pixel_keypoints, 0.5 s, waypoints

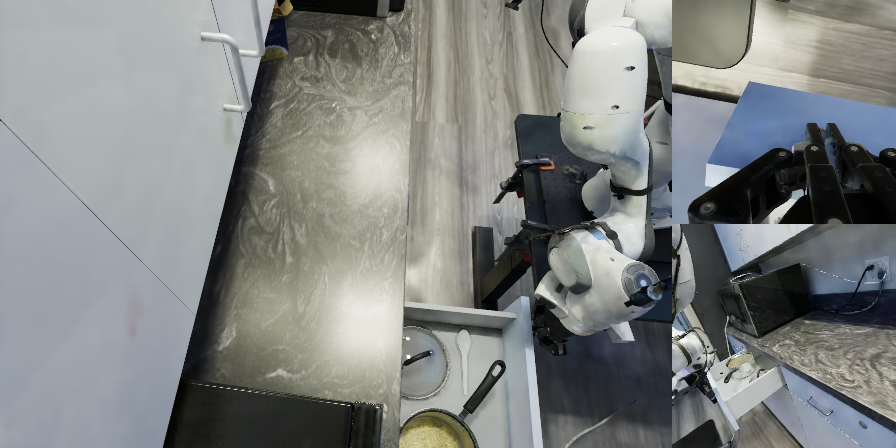R 444 243 1008, -10 43 90, 7 90 -43, 9. Camera 939, 1 -45 -89

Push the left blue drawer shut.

R669655516626649506629674509
